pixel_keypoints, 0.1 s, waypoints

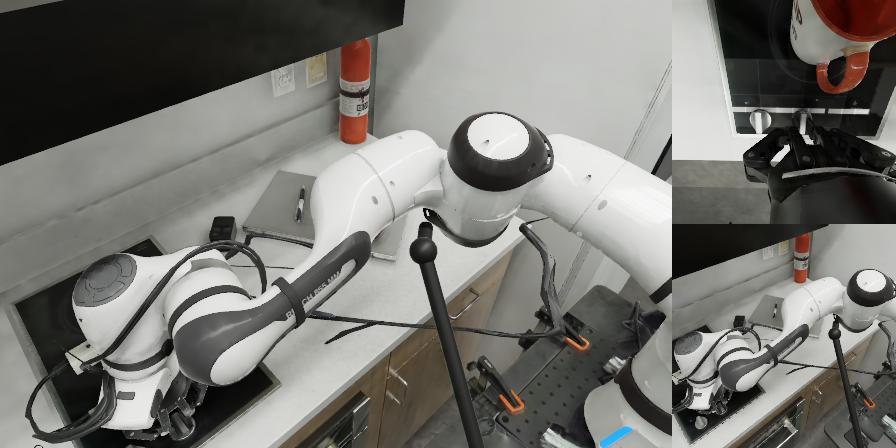R -245 312 728, 0 74 67, 73 -46 51, 17. Camera 741, 0 -74 -67

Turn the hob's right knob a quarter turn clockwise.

R325738501339804507351791495
